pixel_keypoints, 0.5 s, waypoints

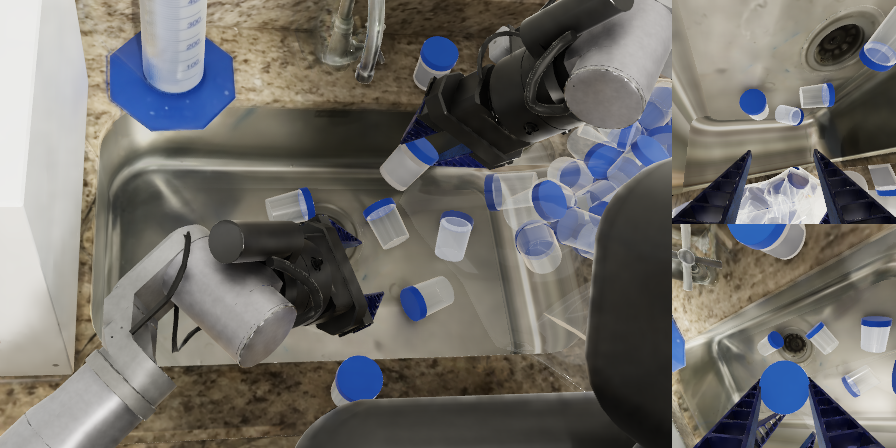R 99 -87 908, -51 14 85, 78 49 39, 45. L 33 53 916, 43 0 90, -39 -90 19, 63. Camera 954, 17 -44 -88

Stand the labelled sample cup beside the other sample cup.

R729258529644270537681269531 L524577583544565580582648556
